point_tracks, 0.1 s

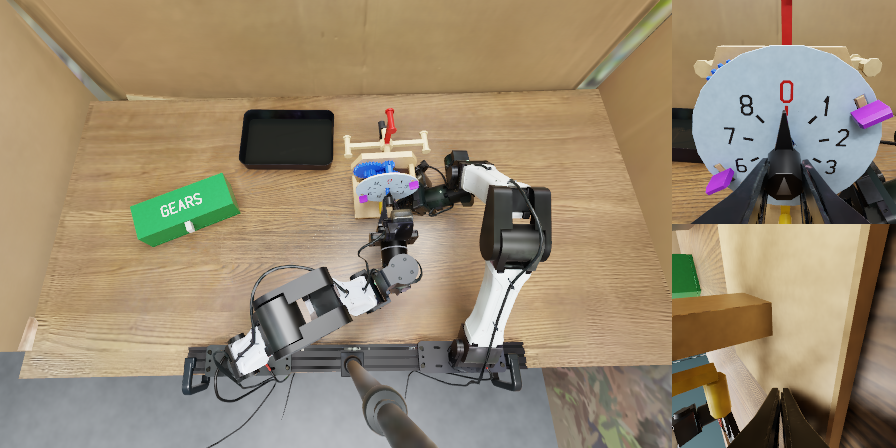R 164 -45 934, -82 22 52, 56 24 79, 0. L 120 -43 784, -5 -94 32, 100 -5 1, 20. Camera 893, -1 -33 -94
0: (440.0, 195.9, 0.872)
1: (395.0, 206.6, 0.926)
2: (398.1, 208.6, 0.942)
10: (394.6, 256.4, 0.745)
11: (397.6, 204.5, 0.784)
12: (380.2, 205.4, 0.784)

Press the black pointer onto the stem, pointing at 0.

0: (439.9, 200.5, 0.886)
1: (397.3, 213.3, 0.948)
2: (401.1, 215.2, 0.963)
10: (394.5, 256.9, 0.749)
11: (395.4, 205.5, 0.789)
12: (383.0, 206.1, 0.788)
